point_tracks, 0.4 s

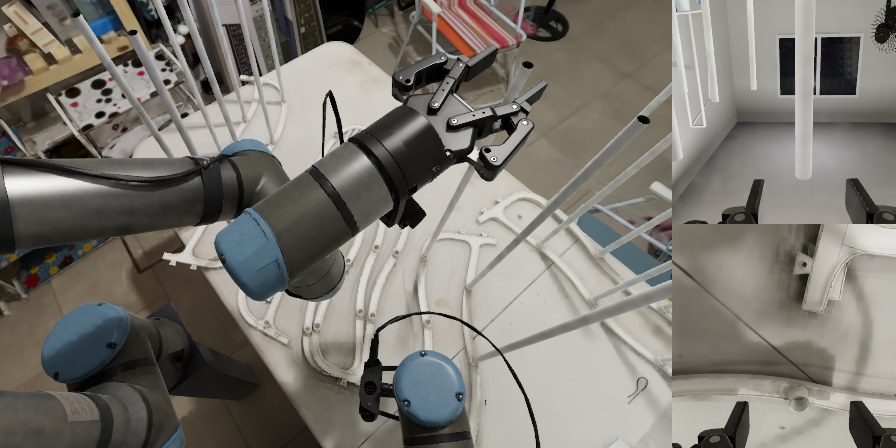R 152 321 655, 15 47 87, 15 -88 45, 68. L 171 -146 357, 80 -58 14, -59 -72 38, 56. Camera 774, -1 -45 -89
0: (423.9, 398.6, 0.551)
1: (419.0, 429.9, 0.635)
2: (421.3, 376.2, 0.675)
10: (415.9, 142.7, 0.341)
11: (481.8, 54.1, 0.371)
12: (541.4, 98.2, 0.342)

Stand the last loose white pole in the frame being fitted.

0: (429.4, 398.2, 0.518)
1: (422.6, 437.5, 0.599)
2: (425.4, 368.3, 0.647)
10: (367.3, 160.4, 0.308)
11: (432.5, 52.2, 0.344)
12: (520.8, 122.1, 0.303)
